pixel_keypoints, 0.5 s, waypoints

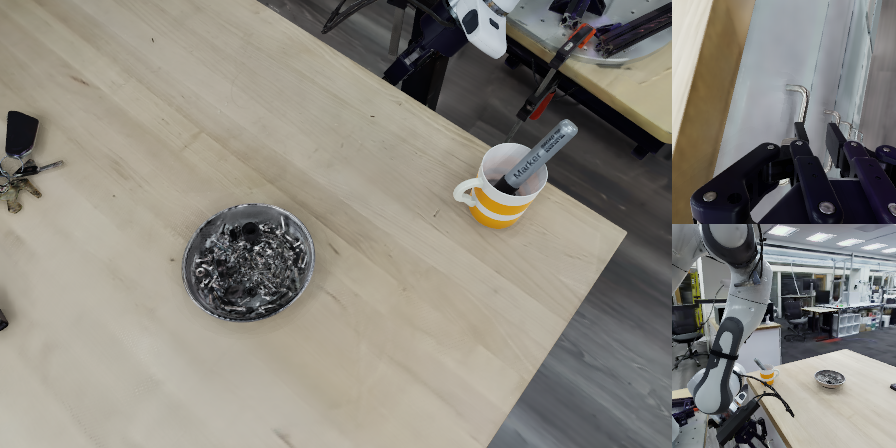R 79 -229 827, -63 45 63, 43 -48 77, 23. Camera 548, -1 -46 -89

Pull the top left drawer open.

R578252532521327528532315531
